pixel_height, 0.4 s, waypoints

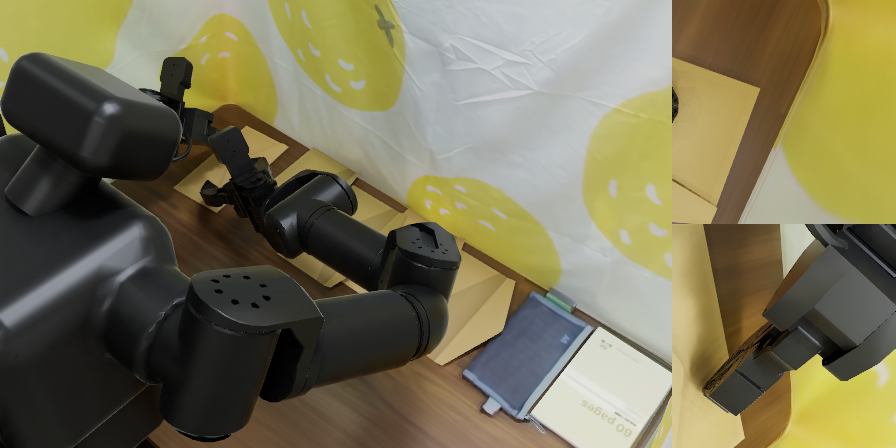R -194 1012 990, -39 54 75, 83 -14 54, 71. L -202 1035 1096, 40 78 49, 90 -25 -35, 0. Camera 1056, 0 76 66, 100 0 0

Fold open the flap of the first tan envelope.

R229166045502532494499 L230149014499500502500
